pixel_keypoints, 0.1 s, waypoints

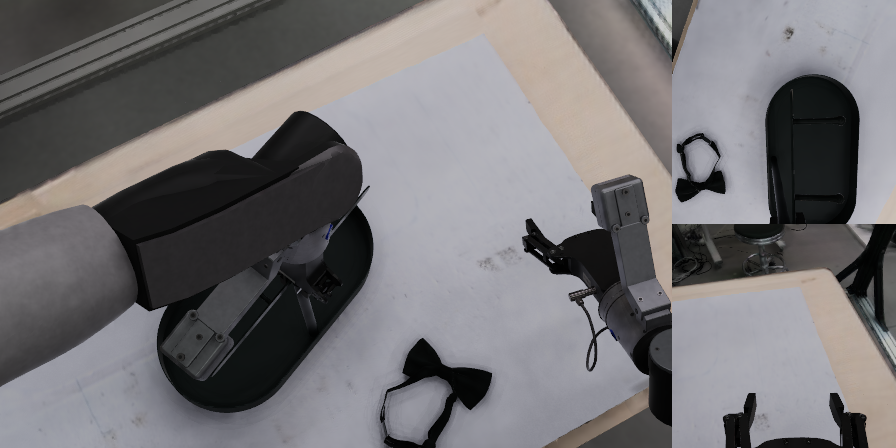R 256 -3 1126, -23 -54 81, 96 -25 11, 70. L -37 58 1004, -2 34 94, -79 -58 20, 16. Camera 1173, 0 -35 -94

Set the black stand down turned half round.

L464533513462581510474603512
